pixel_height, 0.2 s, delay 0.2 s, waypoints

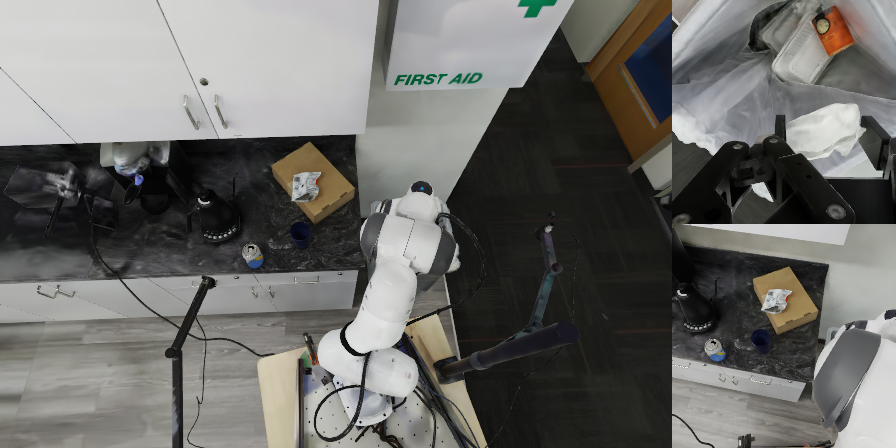R 308 1319 648, 9 99 11, -78 0 63, 57. Camera 1356, 0 90 44, 100 0 0

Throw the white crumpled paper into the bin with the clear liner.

R410225036500501502466
